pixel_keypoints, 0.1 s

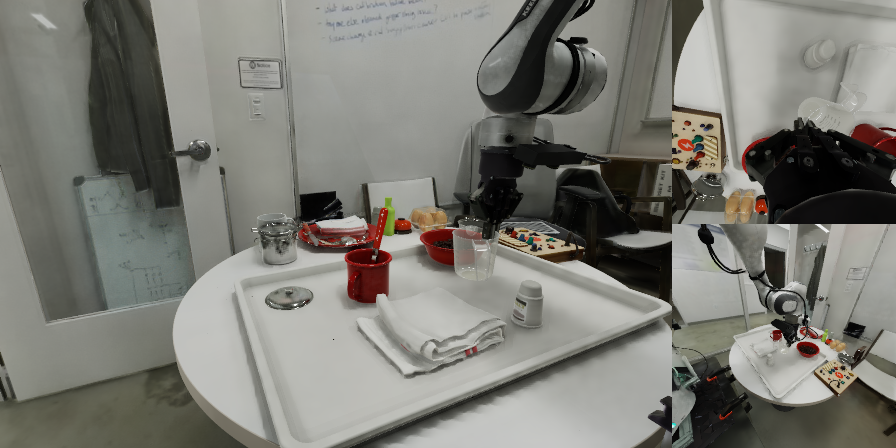R 297 22 646, -3 97 25, -89 9 -44, 4. Camera 319, -3 -96 -26

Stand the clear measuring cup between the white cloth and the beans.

R656438526649527524642529528
